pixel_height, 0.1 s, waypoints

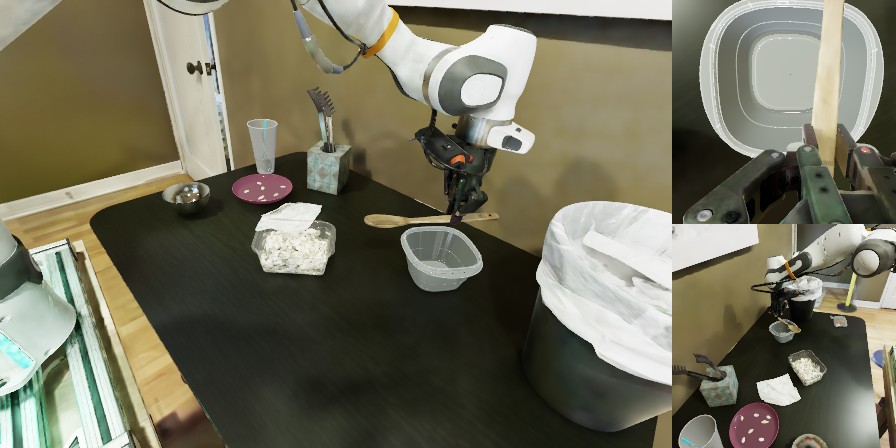R 272 366 591, 0 100 1, -17 -1 99, 19. Camera 519, 3 56 83, 100 -5 0

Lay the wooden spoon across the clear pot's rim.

R464227135499505500481
